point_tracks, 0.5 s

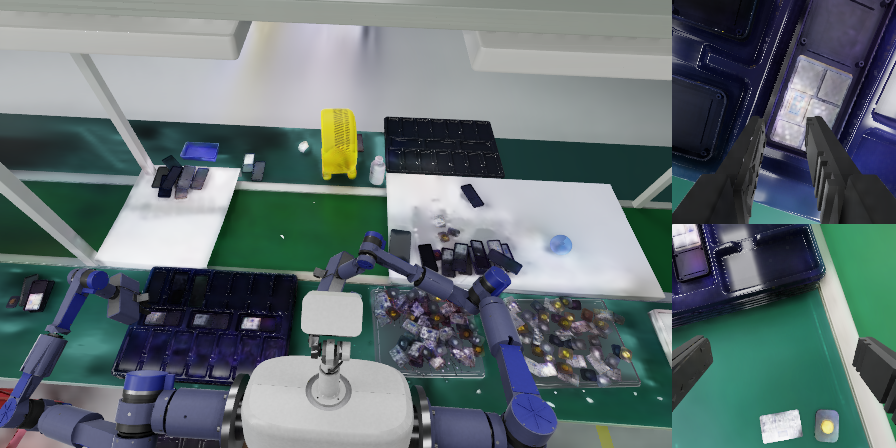R -55 201 1225, -49 34 81, 34 -78 53, 73. L -664 299 1273, 27 51 82, 30 76 -58, 20. Camera 1308, 1 -56 -83
0: (337.1, 275.5, 1.128)
1: (314.6, 295.6, 1.200)
2: (324.7, 271.7, 1.250)
10: (120.9, 297.2, 1.175)
11: (146.7, 314.2, 1.261)
12: (146.7, 304.1, 1.284)

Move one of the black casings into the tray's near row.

0: (336.8, 276.0, 1.129)
1: (314.2, 296.2, 1.201)
2: (324.4, 272.3, 1.251)
10: (128.3, 291.4, 1.188)
11: (152.9, 306.4, 1.281)
12: (148.1, 299.1, 1.299)
